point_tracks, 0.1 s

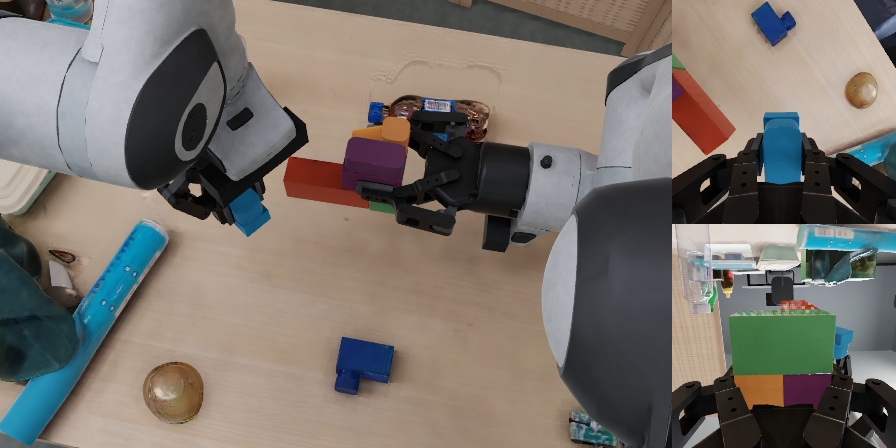R 41 -66 795, -98 -16 7, -17 89 -43, 59. L -98 -26 758, 7 48 87, -74 61 -28, 29. Camera 897, 0 -43 -90
0: (488.7, 178.2, 0.786)
1: (380.1, 129.8, 0.812)
2: (368.9, 193.3, 0.778)
10: (212.4, 127.0, 0.654)
11: (218.9, 213.1, 0.752)
12: (256.8, 183.6, 0.765)

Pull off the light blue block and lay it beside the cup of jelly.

0: (488.7, 178.4, 0.786)
1: (377.4, 145.2, 0.804)
2: (371.7, 177.1, 0.786)
10: (164.4, 191.5, 0.680)
11: (182.0, 251.9, 0.785)
12: (200.8, 246.8, 0.787)
